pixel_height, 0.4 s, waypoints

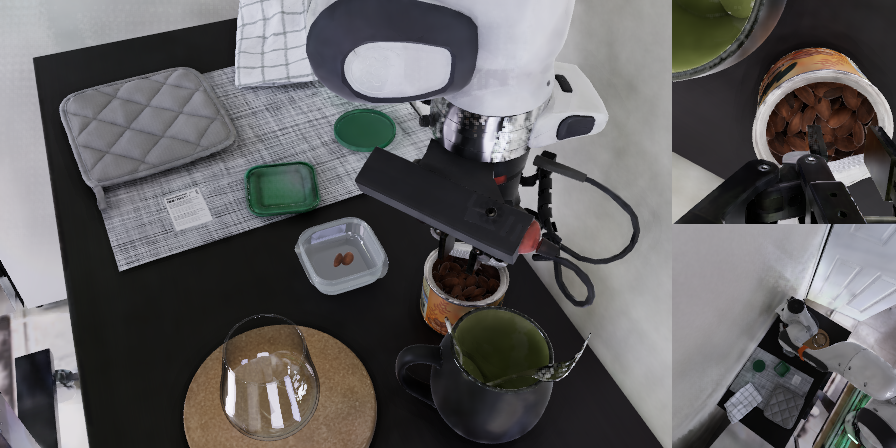R 122 523 444, 3 100 6, -81 -1 58, 24. Camera 621, 0 73 68, 100 0 0

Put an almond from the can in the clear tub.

R458287041499500497501
